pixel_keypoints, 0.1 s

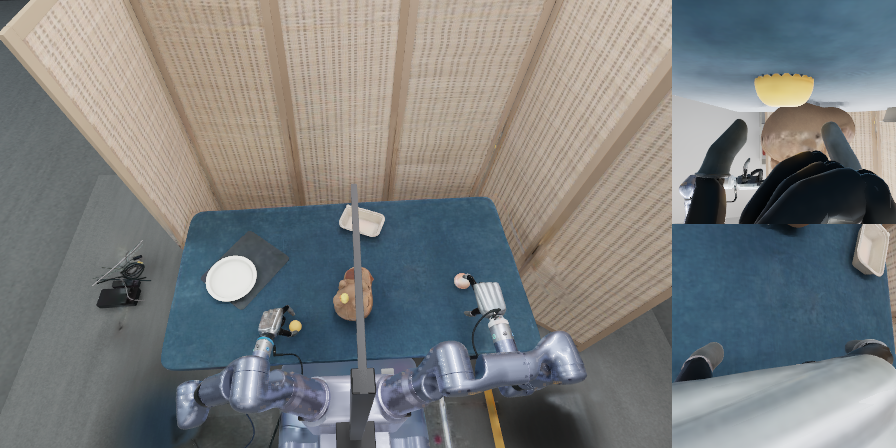R 431 233 1263, -47 9 88, 2 -99 12, 102, tips -9 66 143, -14 158 146, -23 84 86, -35 87 69, -52 89 61. L -158 368 1426, 90 7 43, -20 -81 55, 59, tips 31 90 125, 48 139 139, 41 86 80, 48 89 59, 62 90 47. Camera 1427, -3 -56 -83

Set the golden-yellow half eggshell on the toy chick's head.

L427651504456632506460666501t500501499i500499500
